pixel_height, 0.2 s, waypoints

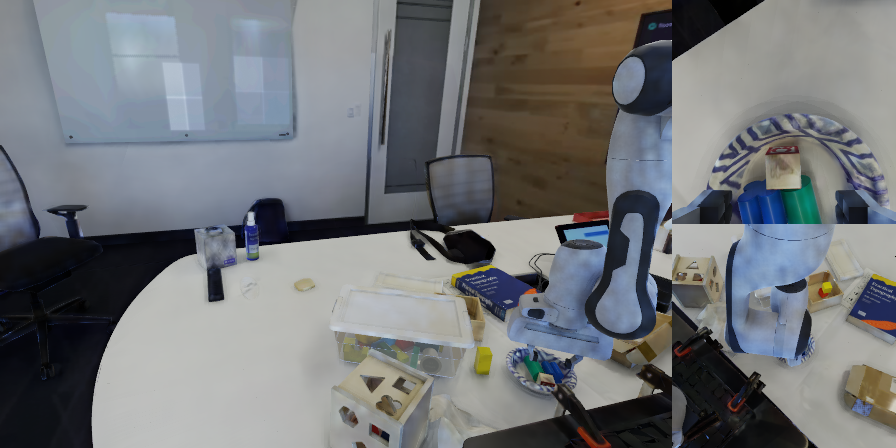R 502 577 699, -1 100 -2, -94 0 34, 58. Camera 660, 1 35 94, 100 -2 0

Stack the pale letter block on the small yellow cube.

R551360081500500500501
